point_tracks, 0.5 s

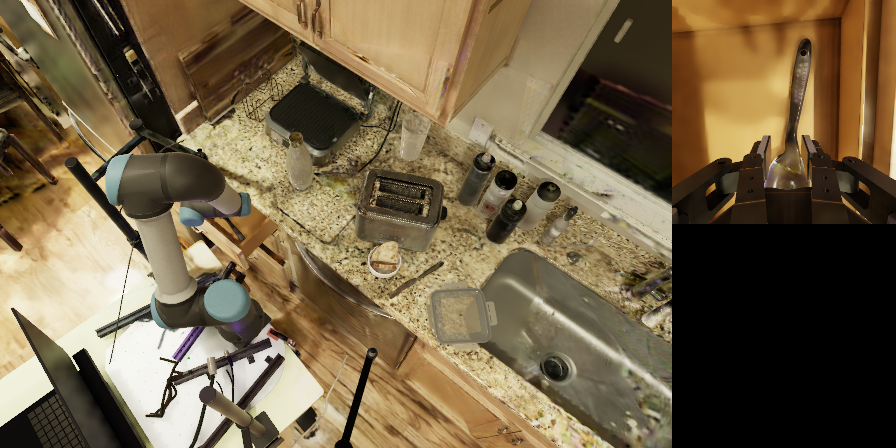R -422 -47 1726, 16 40 90, -66 73 -20, 28. Camera 1435, 0 -46 -89
0: (210.3, 197.1, 1.617)
1: (227.8, 206.9, 1.731)
2: (218.8, 216.1, 1.721)

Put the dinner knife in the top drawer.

0: (198.4, 204.1, 1.505)
1: (220.9, 201.5, 1.618)
2: (213.5, 212.7, 1.624)
